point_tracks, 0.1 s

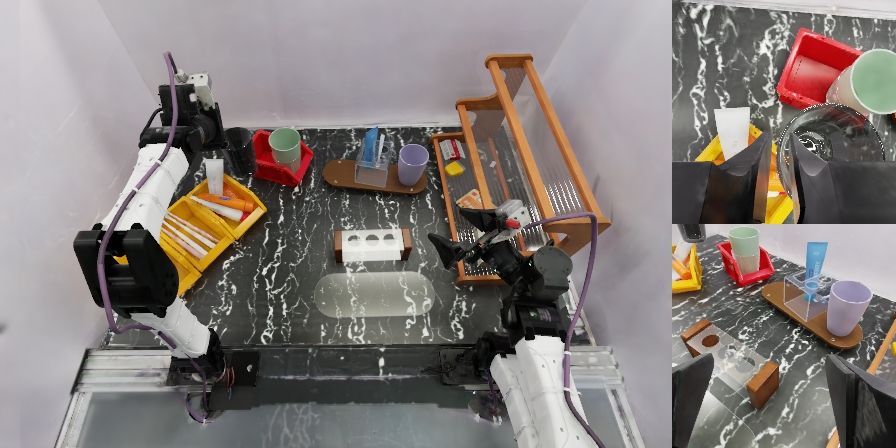R 236 -2 718, -61 -70 37, 79 -53 29, 90. L -278 -210 846, 3 -42 91, 99 -10 -7, 10. Camera 849, -2 -51 -86
0: (496.4, 266.8, 0.674)
1: (431.7, 237.8, 0.702)
2: (469.0, 209.2, 0.734)
10: (202.6, 147.9, 0.737)
11: (227.1, 136.3, 0.845)
12: (215.1, 137.7, 0.847)

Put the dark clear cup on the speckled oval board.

0: (496.3, 266.8, 0.673)
1: (431.6, 237.8, 0.702)
2: (469.1, 209.1, 0.734)
10: (205.5, 156.4, 0.708)
11: (228.3, 139.4, 0.811)
12: (220.0, 140.3, 0.813)
